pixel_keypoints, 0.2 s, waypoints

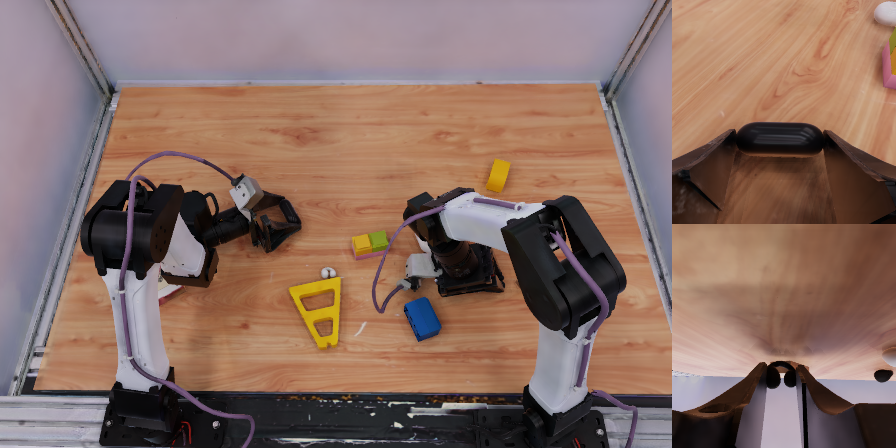R 288 106 1000, 44 48 76, 2 -85 53, 26. L -96 -23 1072, 88 -38 28, 47 75 -47, 68. Camera 943, -3 -50 -86

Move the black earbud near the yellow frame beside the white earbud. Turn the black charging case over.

R640540500656590508655575494 L395517500456494510446467492
